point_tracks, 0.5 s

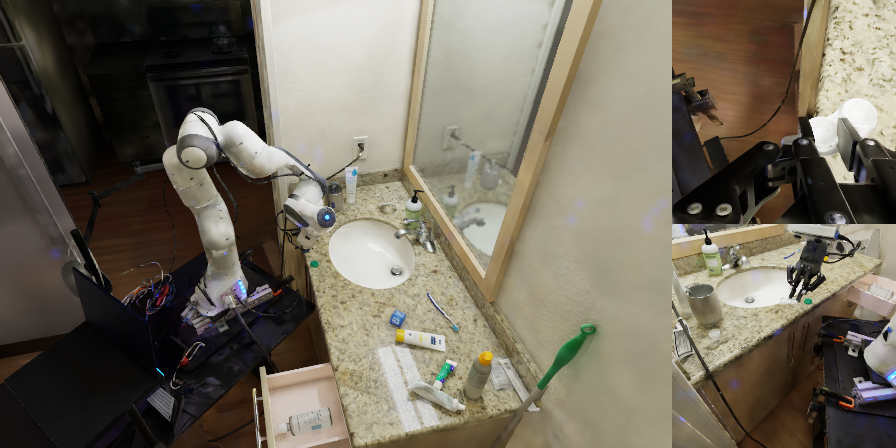R -132 30 1719, -30 15 94, 92 -21 32, 24. Camera 1211, 0 -77 -64
0: (310.0, 227.3, 1.605)
1: (297.6, 232.7, 1.711)
2: (308.1, 230.3, 1.726)

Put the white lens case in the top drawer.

0: (304.9, 261.3, 1.461)
1: (298.6, 263.9, 1.575)
2: (304.0, 263.1, 1.579)
